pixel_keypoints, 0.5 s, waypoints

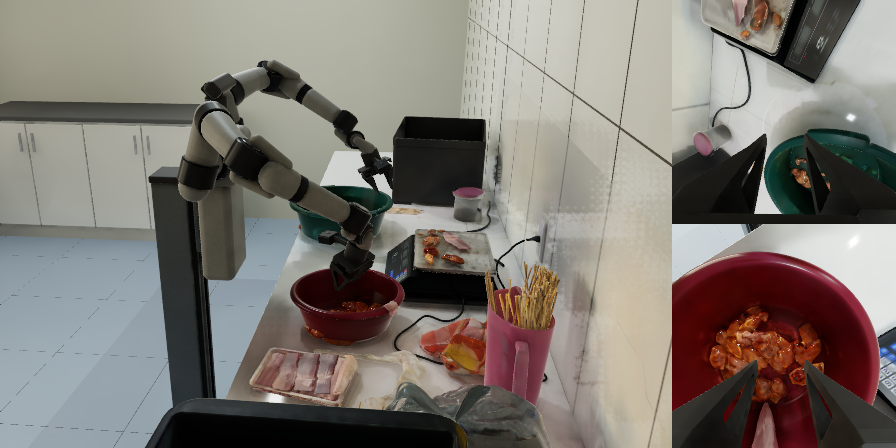R 24 151 1738, -25 78 57, 61 -32 72, 56. L 155 -113 2168, 39 88 27, -89 44 -15, 44. Camera 847, 0 -94 -34

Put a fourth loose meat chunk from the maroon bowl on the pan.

R512570512490635498501614509 L534398500538455500557441500
